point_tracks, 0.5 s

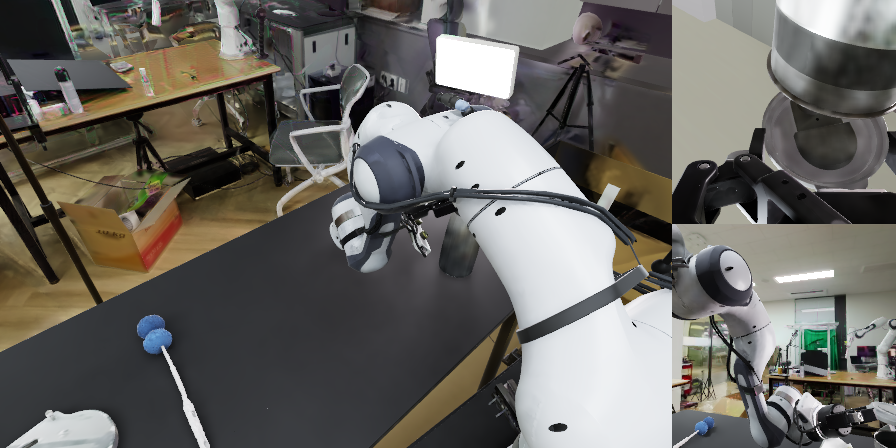R 311 -102 962, 90 -39 -20, -6 -56 83, 85. Camera 803, 0 -78 -63
0: (420.4, 201.0, 0.986)
1: (476.2, 191.6, 0.919)
2: (461.5, 170.4, 1.005)

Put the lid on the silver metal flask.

0: (425.9, 203.9, 0.994)
1: (479.2, 194.0, 0.943)
2: (470.8, 178.9, 0.993)
